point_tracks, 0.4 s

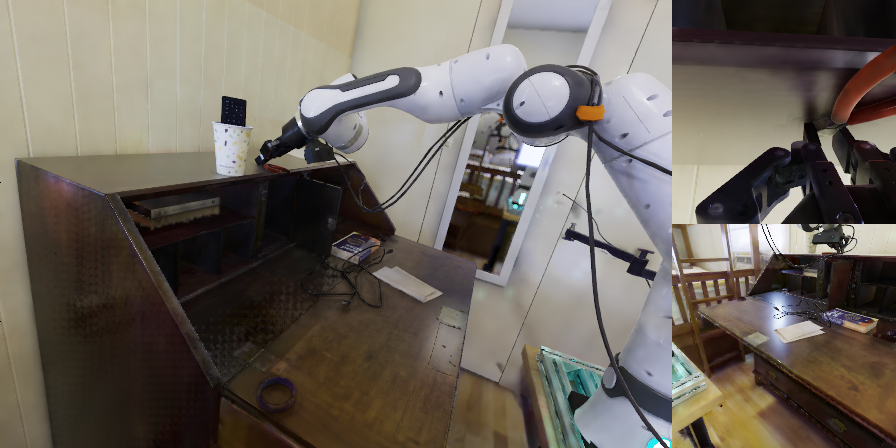R -210 -182 924, -78 43 45, -39 24 -89, 19. Camera 421, 17 -93 -32
0: (292.5, 136.6, 0.870)
1: (266.0, 159.5, 0.942)
2: (257.9, 160.4, 0.907)

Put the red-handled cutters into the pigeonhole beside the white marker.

0: (292.4, 136.6, 0.870)
1: (265.9, 159.3, 0.942)
2: (257.4, 160.2, 0.906)
